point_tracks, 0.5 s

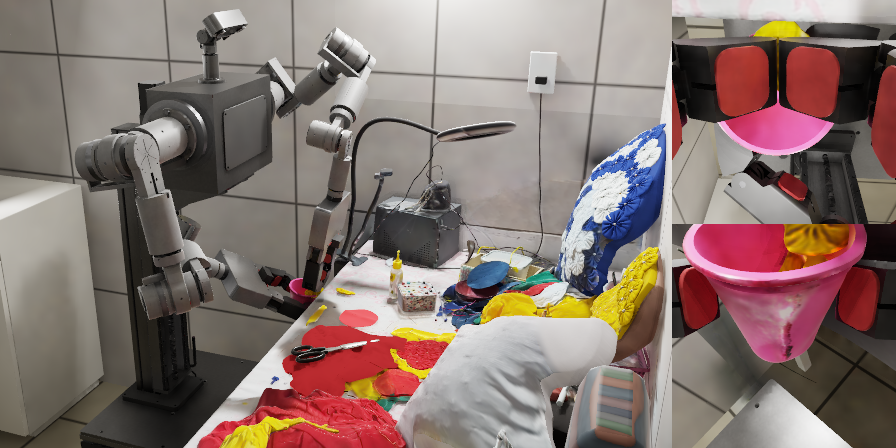R -88 219 2150, 72 32 61, 39 54 -74, 56. L -59 186 2121, -19 89 42, -36 34 -87, 1. Camera 890, 0 -94 -34
0: (272.9, 289.3, 2.077)
1: (300.6, 292.5, 2.179)
2: (310.2, 308.9, 2.122)
10: (322.7, 253.1, 2.070)
11: (313.5, 291.7, 2.112)
12: (316.4, 288.6, 2.130)

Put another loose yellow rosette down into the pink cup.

0: (272.9, 289.3, 2.077)
1: (301.2, 293.7, 2.175)
2: (309.5, 307.7, 2.126)
10: (322.8, 254.9, 2.073)
11: (313.7, 293.4, 2.115)
12: (316.4, 290.4, 2.132)
